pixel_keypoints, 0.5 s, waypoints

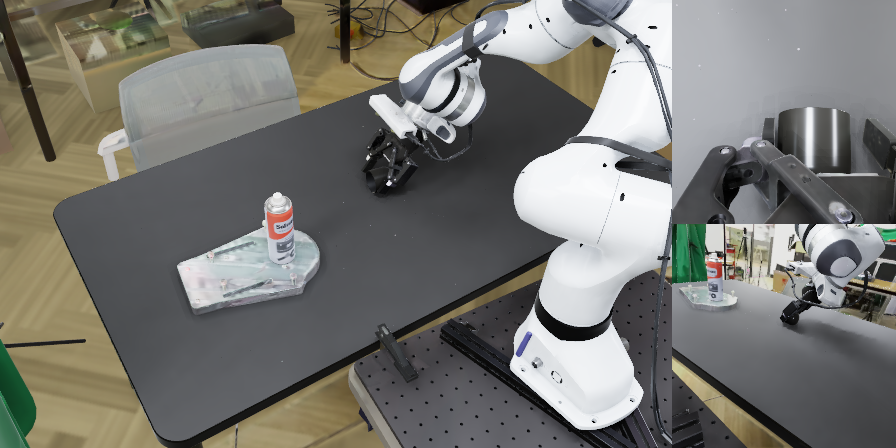R 85 -97 1575, -54 75 39, -45 -64 62, 72. Camera 1063, 0 -71 -70

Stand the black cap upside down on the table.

R550371470551456491532419492
